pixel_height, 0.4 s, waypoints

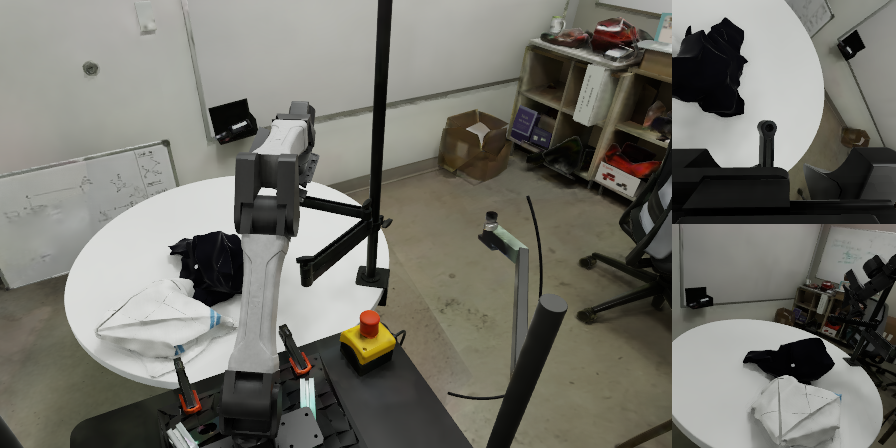R -77 584 967, -22 80 56, 27 -50 82, 64. Camera 847, 0 58 81, 100 0 0

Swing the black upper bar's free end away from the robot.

R329171277528535518499
